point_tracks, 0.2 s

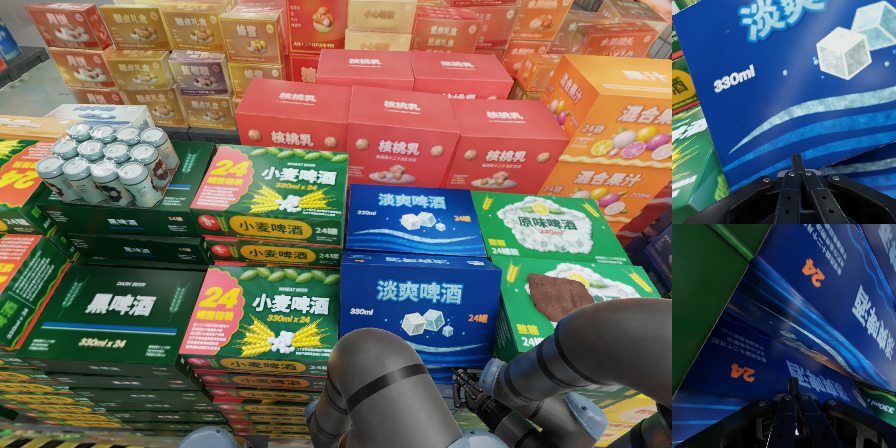R 313 390 905, -45 -38 81, -73 67 -9, 0. L 101 360 877, 3 -43 90, 92 36 14, 0. Camera 1857, 2 -67 -74
0: (489.2, 406.0, 0.808)
1: (455.2, 366.9, 0.906)
2: (450.0, 372.2, 0.904)
10: (378.6, 404.2, 0.769)
11: (378.3, 363.4, 0.879)
12: (371.3, 361.1, 0.876)

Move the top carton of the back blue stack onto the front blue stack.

0: (489.4, 401.1, 0.806)
1: (454.9, 361.8, 0.901)
2: (449.6, 367.3, 0.900)
